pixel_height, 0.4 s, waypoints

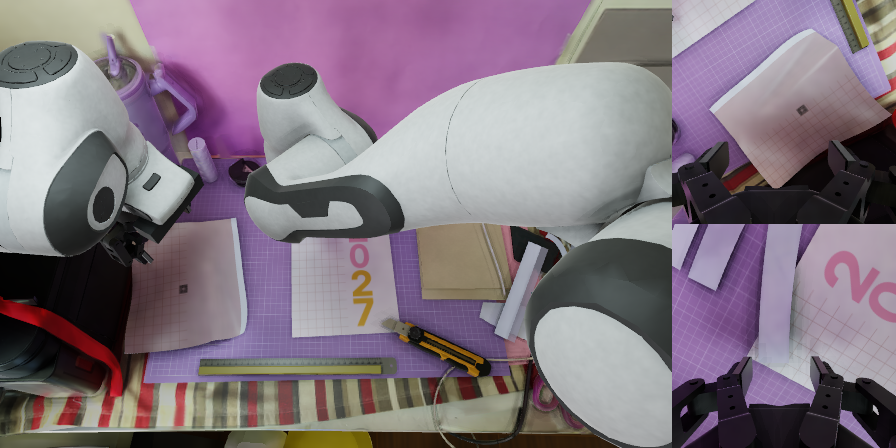R -58 707 402, -1 100 1, 54 2 -84, 52. L -248 583 298, -1 100 4, -47 3 -88, 85. Camera 757, 1 88 47, 100 -1 0

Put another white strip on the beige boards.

R301209048499500498501 L162230176496507499500
